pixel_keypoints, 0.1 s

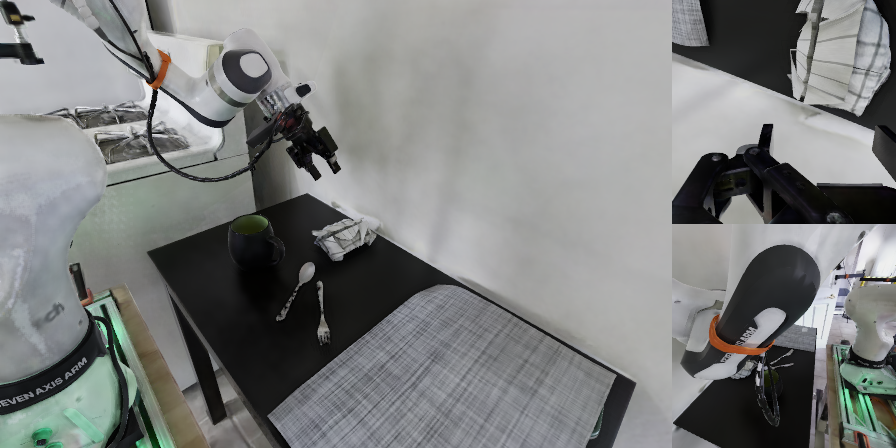R -21 -120 810, 54 78 31, -61 10 79, 71. Camera 514, 2 -85 -53

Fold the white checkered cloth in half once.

done
